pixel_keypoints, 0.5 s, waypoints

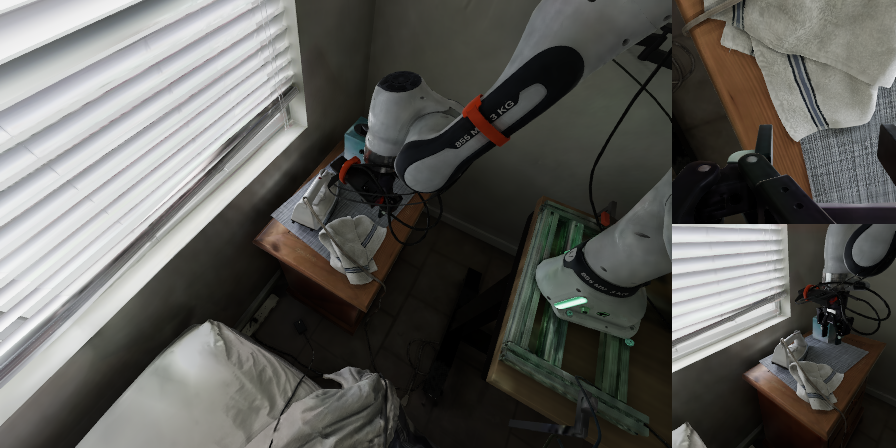R 98 -47 751, -2 55 84, -62 -67 42, 62. Camera 818, 0 -52 -86

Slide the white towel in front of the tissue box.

R528441537531498536517468533
